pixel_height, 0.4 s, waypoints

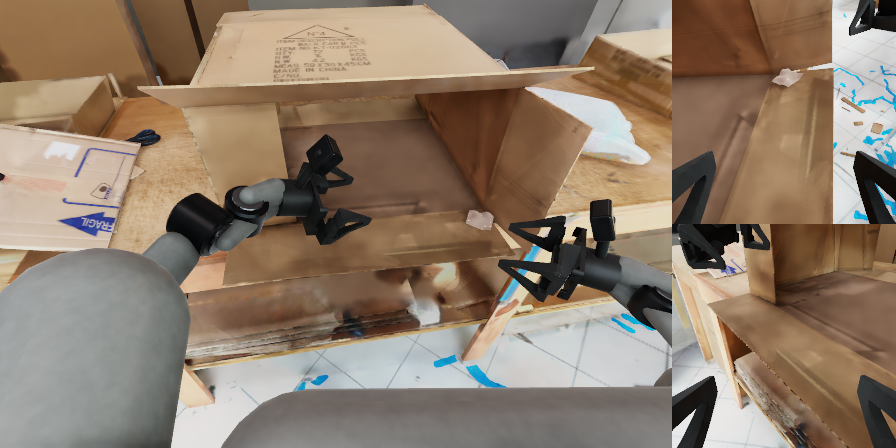R 280 410 351, -86 10 50, 50 2 87, 89. L 28 370 420, 88 34 33, 28 17 -94, 89. Base. Camera 541, -1 71 70, 100 1 0

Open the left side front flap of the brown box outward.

R482239133502505500501 L326205166498488496499 B500500500
